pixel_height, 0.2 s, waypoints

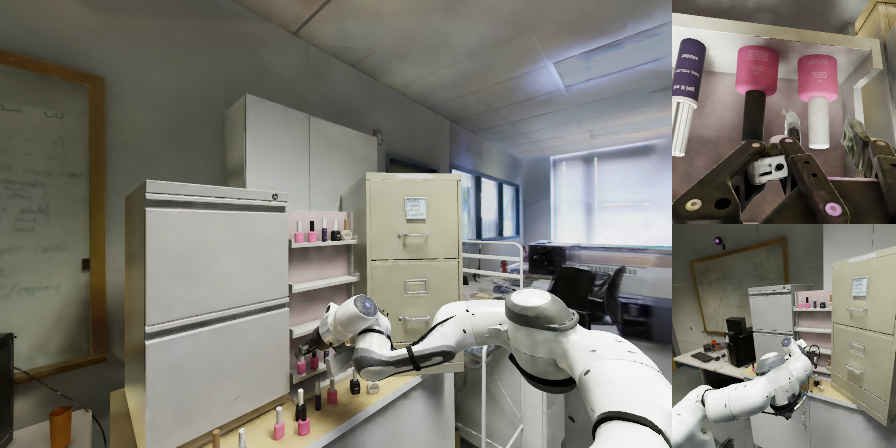R -122 435 920, -57 62 54, -68 0 -73, 40. Camera 573, 0 -1 100, 100 1 0

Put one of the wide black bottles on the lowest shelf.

R303356138500500501499
